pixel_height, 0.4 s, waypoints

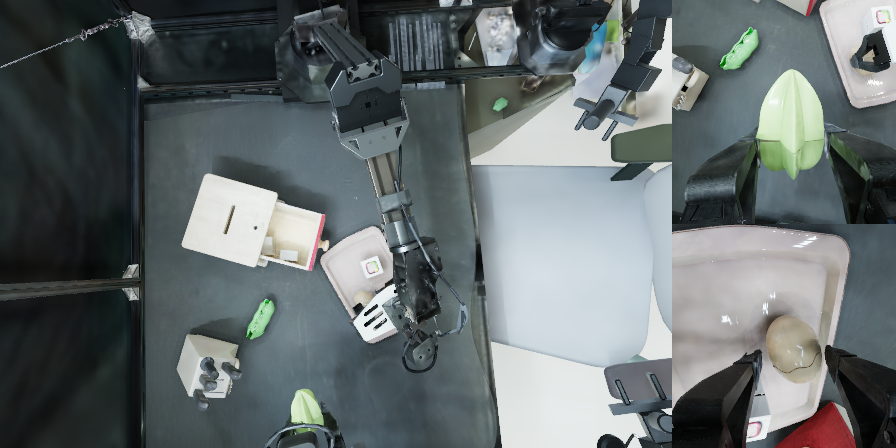R 69 775 -69, -26 96 -7, -81 -26 -53, 47. L -43 605 -227, -18 82 55, 95 0 31, 43. Camera 810, 0 99 12, 100 0 0

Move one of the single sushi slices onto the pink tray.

R370303060500501499498 L309416204500500500489
